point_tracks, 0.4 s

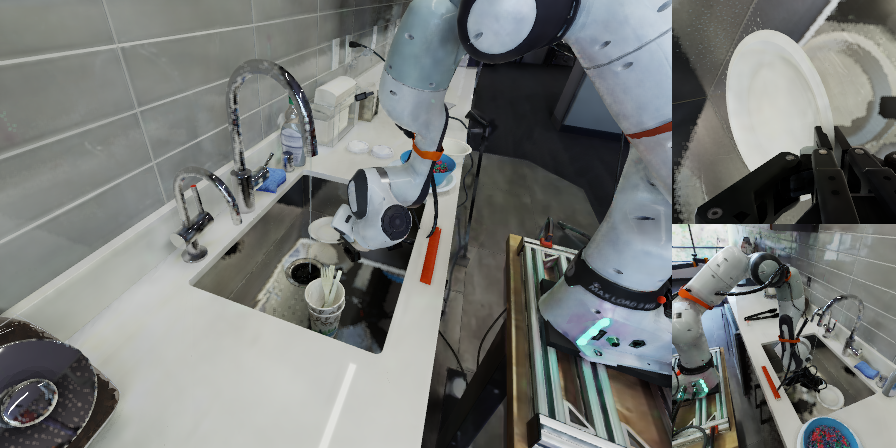R 16 52 964, -31 16 94, 24 97 -9, 7. Camera 685, 6 -80 -60
0: (356.3, 236.4, 0.852)
1: (340.4, 237.1, 0.966)
2: (342.6, 246.1, 0.963)

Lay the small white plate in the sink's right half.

0: (355.0, 246.1, 0.870)
1: (340.1, 246.7, 0.984)
2: (341.7, 253.1, 0.982)
